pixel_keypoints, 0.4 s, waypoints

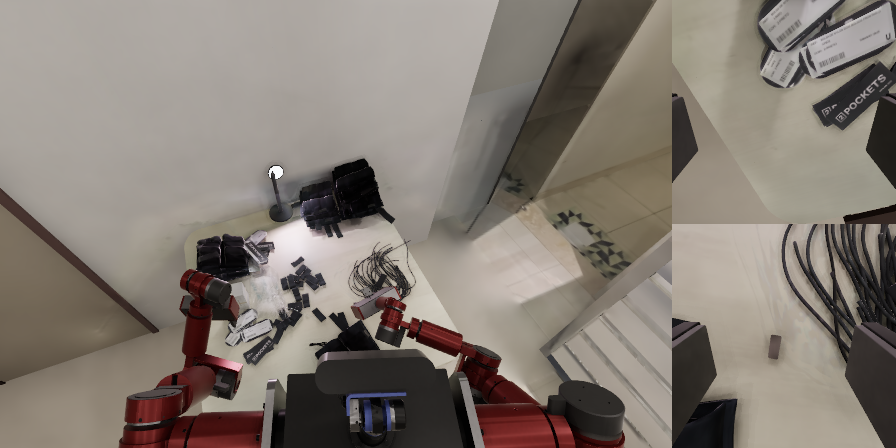R 107 281 1259, -24 18 95, 87 -40 29, 63. L -374 318 1126, 3 62 78, 100 -1 -2, 78. Camera 1232, -3 -62 -78

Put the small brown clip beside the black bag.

R533613521517620523534609516 L374622500399646500372646500
